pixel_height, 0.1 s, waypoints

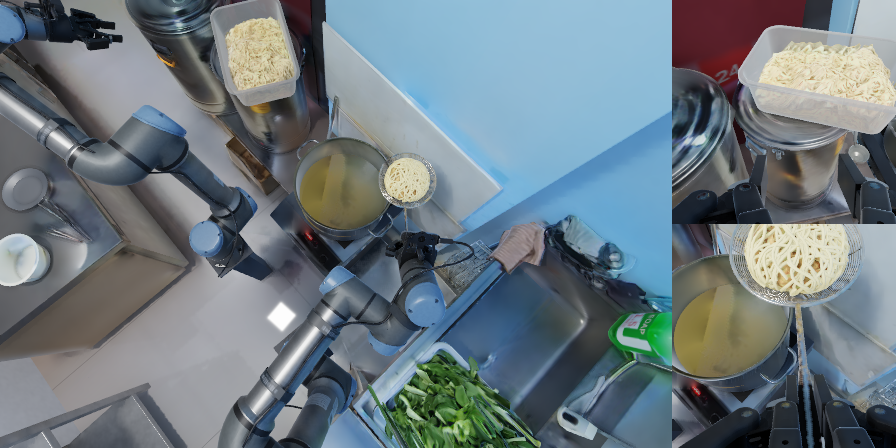R 198 929 195, 8 79 61, 100 -2 -9, 13. L -662 853 814, 69 58 43, 53 0 -85, 50. Camera 1510, 0 97 25, 100 0 0

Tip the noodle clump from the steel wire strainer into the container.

R386210600500485500487 L115032656500501500501
